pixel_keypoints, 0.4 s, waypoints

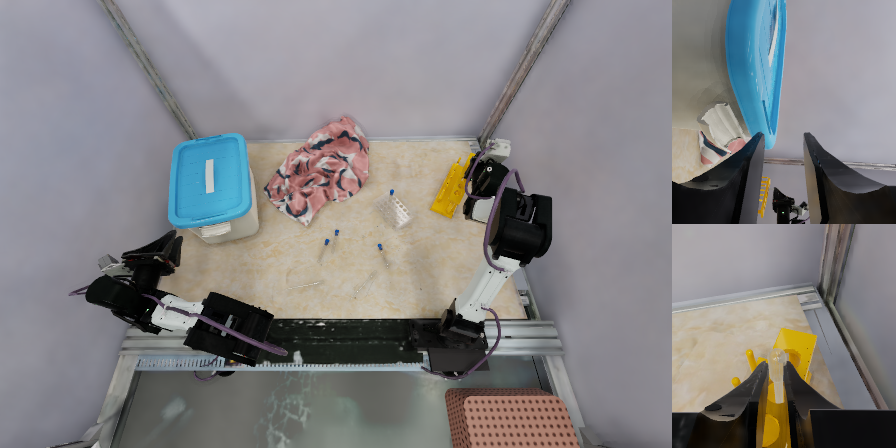R 461 -210 930, 22 -83 52, 97 19 -12, 10. L -425 37 733, -4 -84 55, -3 -54 -84, 28. Camera 859, -3 -48 -87

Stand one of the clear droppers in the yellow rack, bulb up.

R640446500631403501646407499 L325586500332513495344529504
